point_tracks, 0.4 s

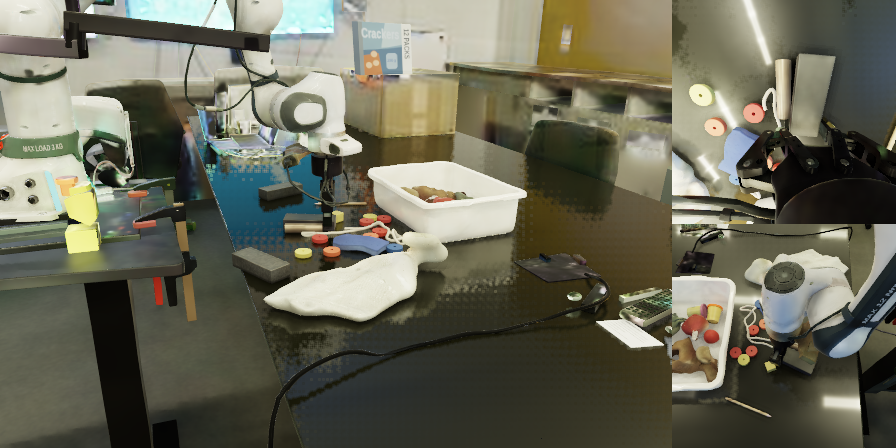R -20 -13 1348, 0 94 34, 1 -34 94, 55. Camera 463, 0 -94 -33
0: (327.3, 171.0, 1.308)
1: (327.4, 223.9, 1.313)
2: (328.0, 213.7, 1.384)

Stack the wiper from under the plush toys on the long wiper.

0: (328.4, 172.1, 1.311)
1: (328.5, 224.8, 1.316)
2: (328.8, 214.7, 1.387)
